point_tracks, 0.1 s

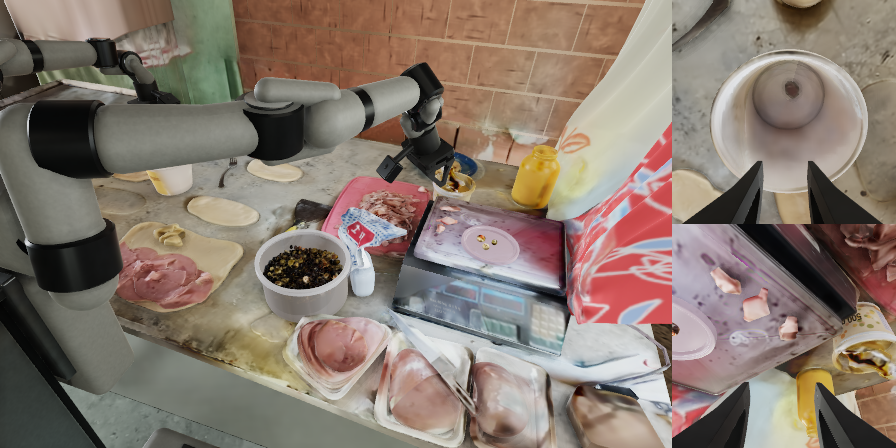R 215 -100 885, 39 62 68, -37 -57 73, 38. L -491 -264 1153, 7 82 57, -60 50 -63, 26. Camera 681, 0 -79 -61
0: (422.4, 134.1, 0.803)
1: (443.9, 184.0, 0.863)
2: (428.9, 170.8, 0.906)
10: (146.0, 86.6, 1.084)
11: (153.1, 132.7, 1.139)
12: (167.5, 126.9, 1.168)

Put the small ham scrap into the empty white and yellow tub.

done
